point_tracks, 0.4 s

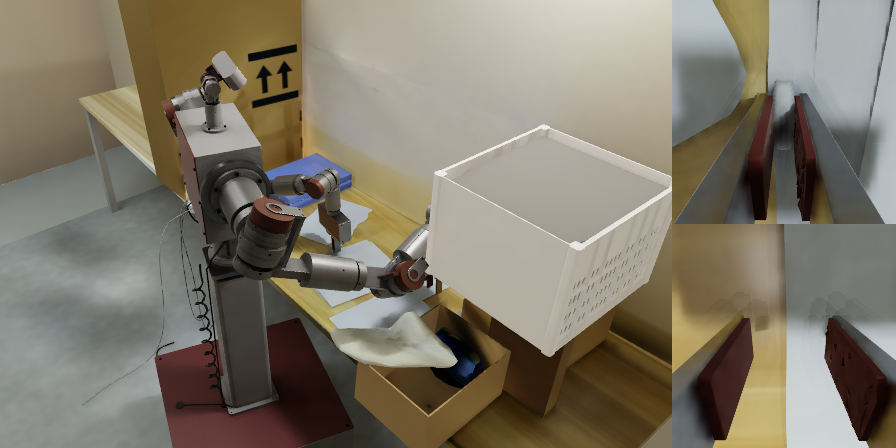R 317 203 1959, 10 81 58, -57 -43 70, 35. L 1 85 2161, 6 80 59, 50 49 -71, 8. Camera 1308, 0 -83 -56
0: (434.1, 257.9, 1.889)
1: (440.1, 291.1, 1.940)
2: (428.6, 282.5, 1.978)
10: (334.4, 220.7, 2.090)
11: (338.4, 249.9, 2.151)
12: (334.4, 245.8, 2.171)

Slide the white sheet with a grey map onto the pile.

0: (431.8, 263.4, 1.898)
1: (437.4, 295.5, 1.951)
2: (427.4, 288.1, 1.985)
10: (334.1, 221.2, 2.091)
11: (337.3, 249.7, 2.155)
12: (334.5, 246.8, 2.170)
